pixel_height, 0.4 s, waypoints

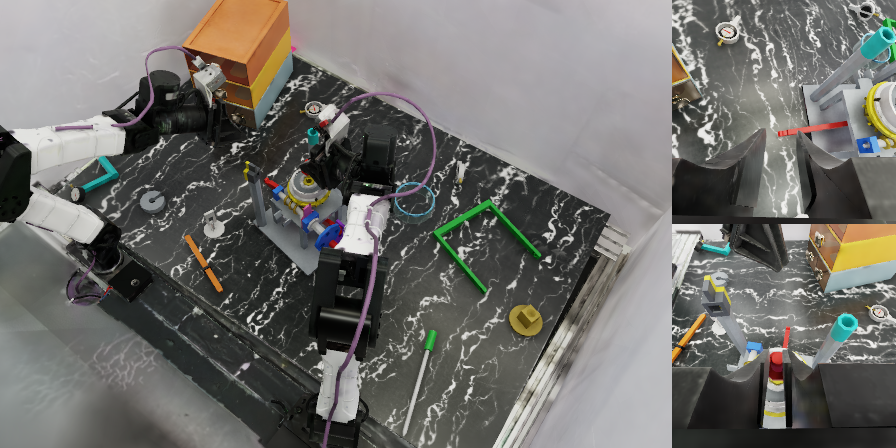R -49 887 694, -78 22 59, 61 0 80, 14. L -204 932 812, 81 39 44, 56 -28 -78, 30. Camera 1105, 1 85 53, 100 -1 0

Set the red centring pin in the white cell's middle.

R307164209499499498487 L238130174500500500501
